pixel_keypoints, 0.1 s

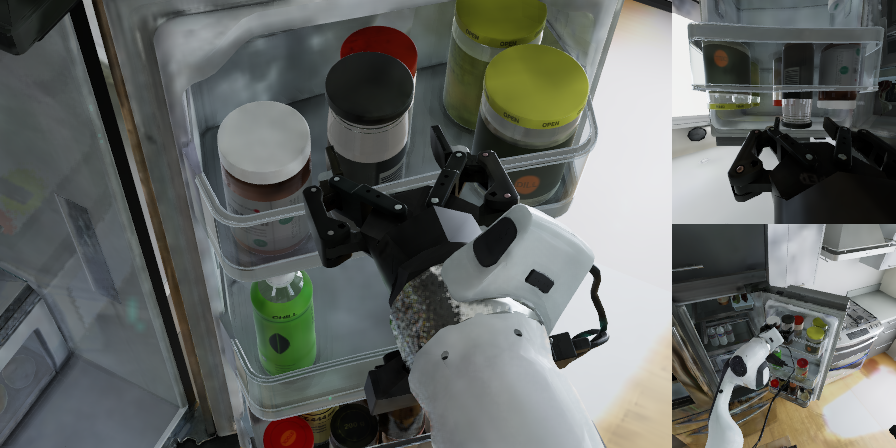R 36 -58 741, -22 -65 73, -97 20 -13, 78. Camera 1329, 0 -56 -83

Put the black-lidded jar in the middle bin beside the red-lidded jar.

R584503527597333521481366522
